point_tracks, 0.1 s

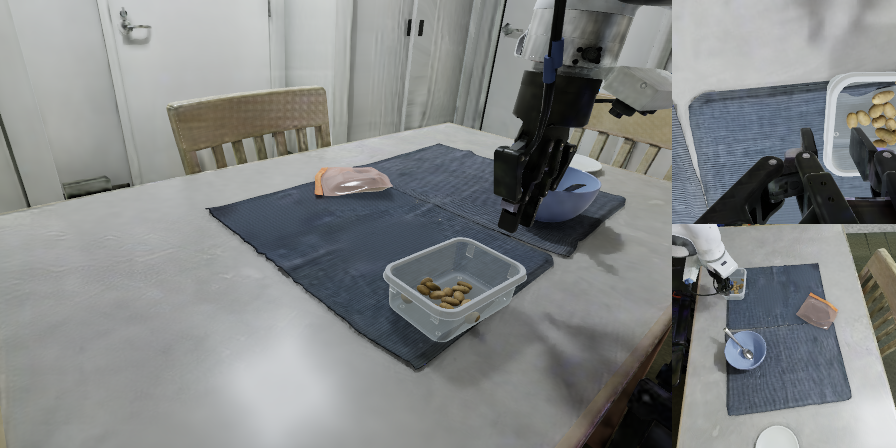R 216 -7 495, -9 91 41, -79 18 -59, 32. Camera 314, 5 -89 -46
0: (548.9, 116.0, 0.446)
1: (529.7, 214.8, 0.510)
2: (506.2, 222.4, 0.479)

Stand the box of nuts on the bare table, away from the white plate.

0: (536.9, 114.3, 0.449)
1: (517.4, 212.5, 0.514)
2: (493.5, 219.4, 0.483)
